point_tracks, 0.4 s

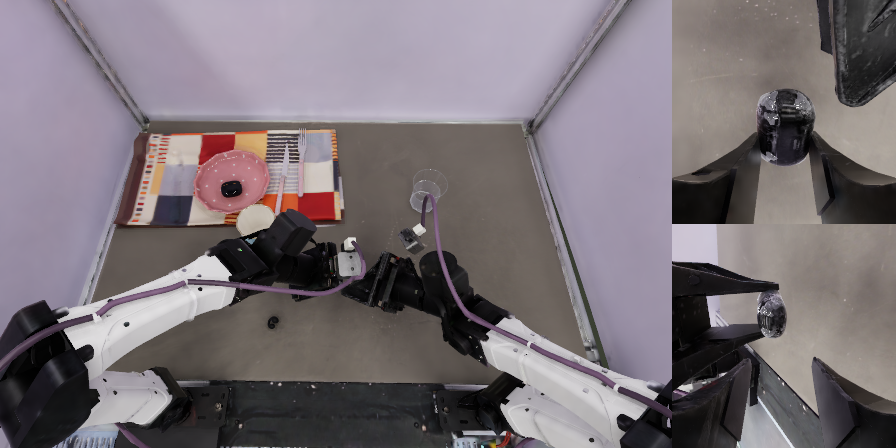R 39 132 692, -77 -18 61, 55 29 78, 51. L -26 117 722, 63 25 74, 10 92 -39, 40. Camera 801, 0 -45 -89
0: (410.6, 311.5, 0.619)
1: (346.1, 288.3, 0.664)
2: (364.6, 293.5, 0.720)
10: (279.6, 272.7, 0.634)
11: (324.5, 295.6, 0.711)
12: (322.2, 267.0, 0.734)

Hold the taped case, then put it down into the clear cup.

0: (401.2, 303.0, 0.622)
1: (338.2, 276.9, 0.664)
2: (356.4, 282.5, 0.721)
10: (280.3, 270.7, 0.625)
11: (327.6, 288.4, 0.702)
12: (326.7, 269.0, 0.716)
